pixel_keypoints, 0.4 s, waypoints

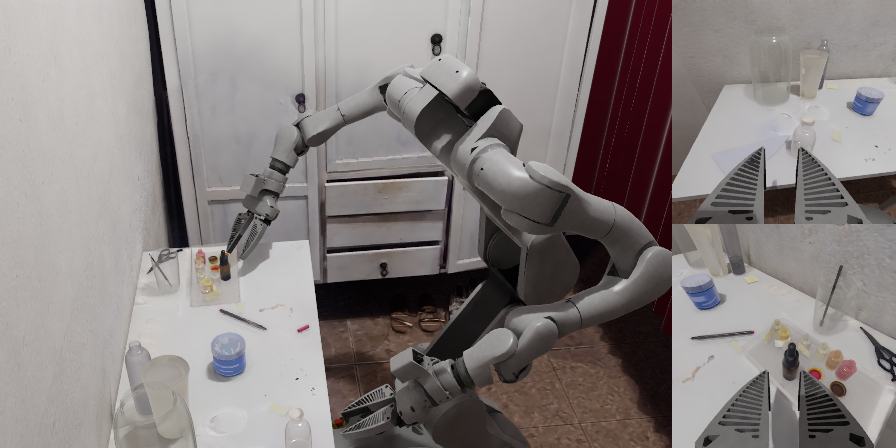R -265 73 2063, -44 90 -6, -79 -35 51, 39. L 26 387 1491, -83 45 32, 1 -56 83, 41. Base. Camera 1299, 0 -83 -56

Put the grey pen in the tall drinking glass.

R427492464430564470406556465 L566761500513776502513817498 B500500498
